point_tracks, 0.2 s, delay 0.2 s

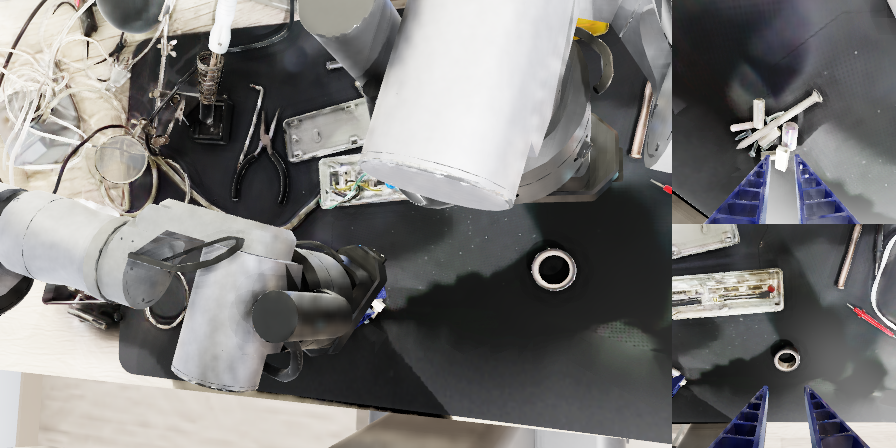R 169 -26 512, 38 10 92, 92 -2 -38, 31. L 42 89 708, 38 10 92, 54 -83 -13, 22. Camera 696, -38 -10 -92
0: (524.6, 165.2, 0.401)
1: (507.8, 193.6, 0.521)
2: (572.2, 191.3, 0.502)
10: (332.4, 304.0, 0.598)
11: (383.1, 287.0, 0.705)
12: (363.1, 316.8, 0.711)

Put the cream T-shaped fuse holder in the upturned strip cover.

0: (524.8, 165.4, 0.401)
1: (508.5, 193.7, 0.521)
2: (571.7, 191.3, 0.502)
10: (333.2, 303.8, 0.600)
11: (383.6, 287.2, 0.707)
12: (363.9, 316.4, 0.713)
